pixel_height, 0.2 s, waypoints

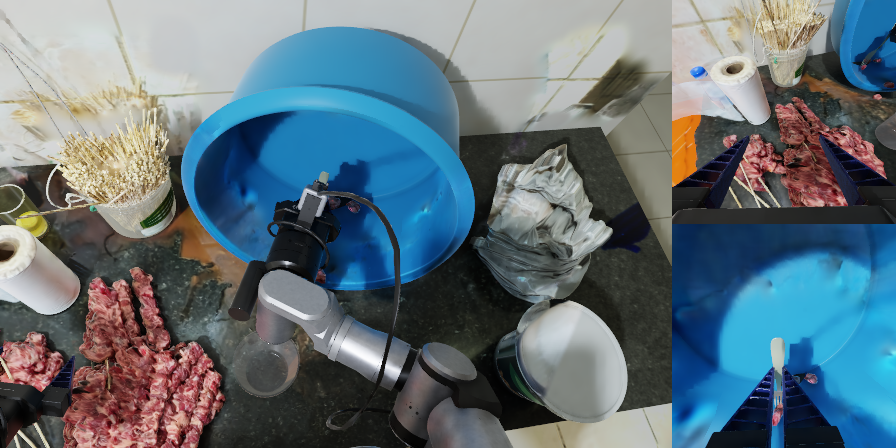R 60 789 475, 23 22 95, 96 9 -26, 12. L -364 763 139, 7 58 81, 99 2 -10, 103. Camera 959, 10 89 45, 99 -12 0

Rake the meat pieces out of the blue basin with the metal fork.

R317195174497505501488
